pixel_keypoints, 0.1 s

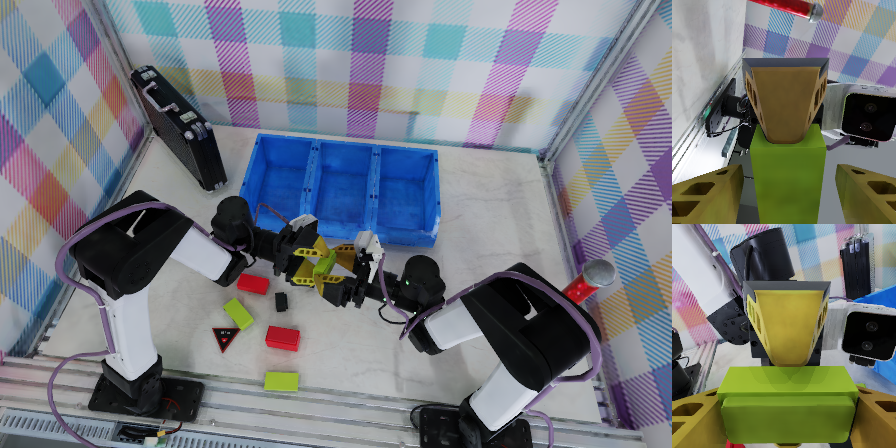R -19 81 763, -93 -30 20, 34 -58 74, 63. L -26 77 763, 93 31 -19, 12 -76 -64, 56. Camera 833, 2 -57 -82

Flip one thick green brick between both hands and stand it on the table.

R557598493489590502502549494 L421526503479534502475578507
